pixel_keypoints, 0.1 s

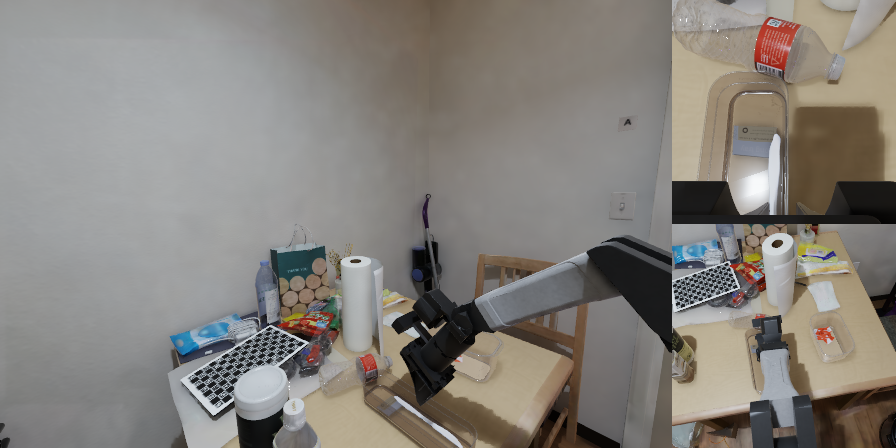R 197 385 591, -37 78 51, 76 -6 65, 24. Camera 525, -4 -99 -14

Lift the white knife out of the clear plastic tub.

R615692478578732504587721495
